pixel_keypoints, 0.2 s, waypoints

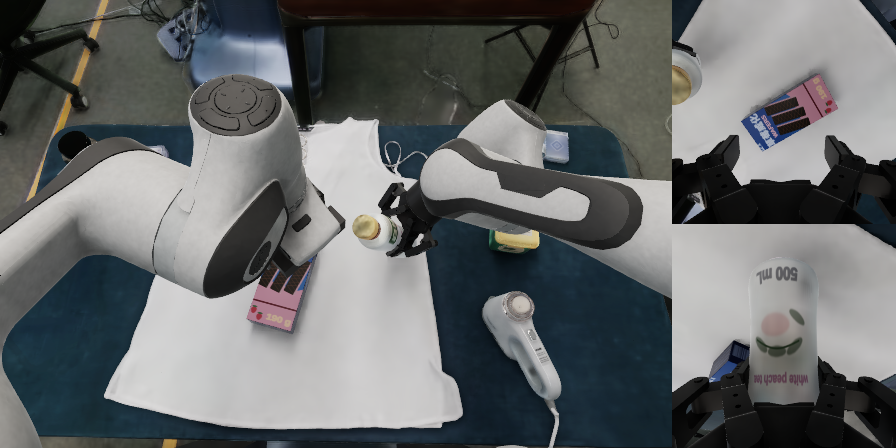R 97 26 793, -49 53 69, 41 84 -35, 48. L -74 30 625, 1 38 93, -73 63 -25, 75. Camera 878, -1 -38 -92

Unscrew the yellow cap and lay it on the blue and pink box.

R600490510547528478552549496 L481471505460556502510491504
